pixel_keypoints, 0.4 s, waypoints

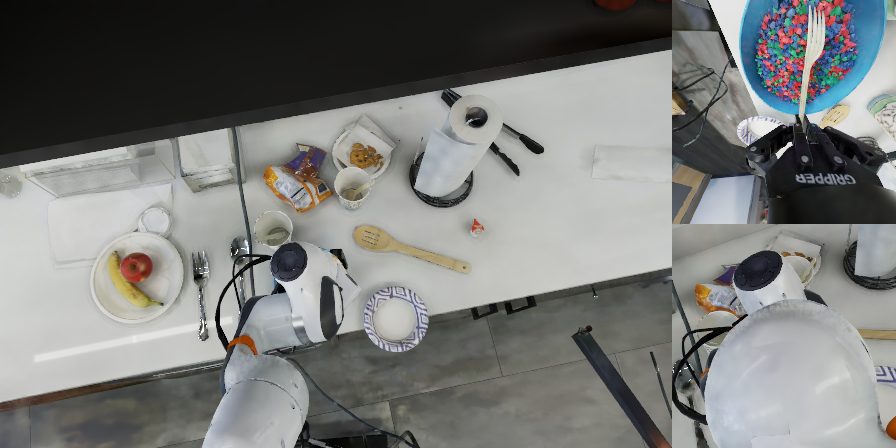R 24 133 1182, 30 20 93, -1 -98 22, 9. Camera 1265, 0 -27 -96

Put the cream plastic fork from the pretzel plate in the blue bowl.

R492580498509594500508581498
